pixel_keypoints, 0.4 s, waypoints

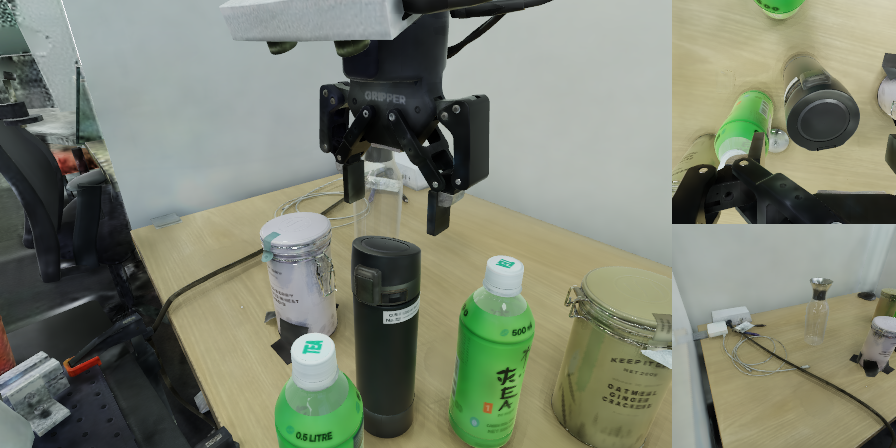R 49 -8 346, 5 89 46, -68 -30 66, 88. Camera 404, -5 -89 -45

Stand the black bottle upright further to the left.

R550398595596619589509552573
